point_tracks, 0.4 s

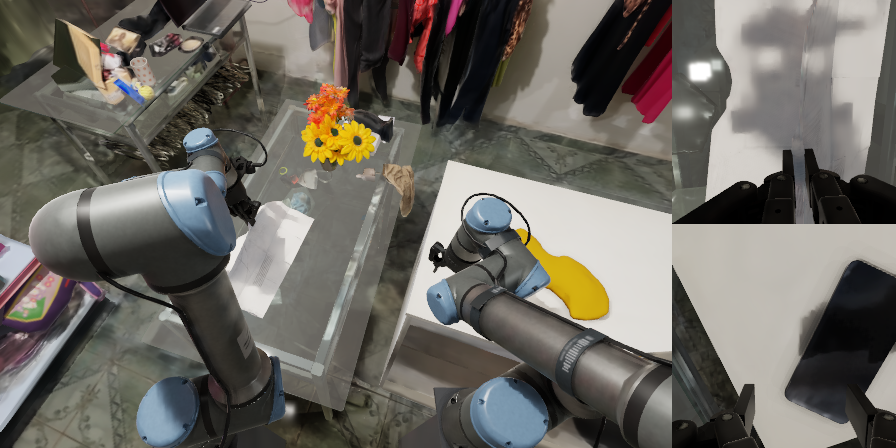R 290 140 974, -1 51 86, 72 60 -35, 62. L -256 -8 1112, 22 61 76, 94 9 -34, 9. Camera 1031, -2 -56 -83
0: (460.7, 257.5, 0.871)
1: (434.3, 267.3, 0.988)
2: (460.0, 287.8, 0.959)
10: (233.0, 194.2, 1.020)
11: (254.4, 221.7, 1.107)
12: (246.1, 220.9, 1.116)

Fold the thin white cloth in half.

0: (431.3, 246.9, 0.853)
1: (405.6, 262.8, 0.959)
2: (425.5, 265.6, 0.962)
10: (226.4, 208.3, 1.099)
11: (247.0, 232.7, 1.185)
12: (241.8, 232.3, 1.192)
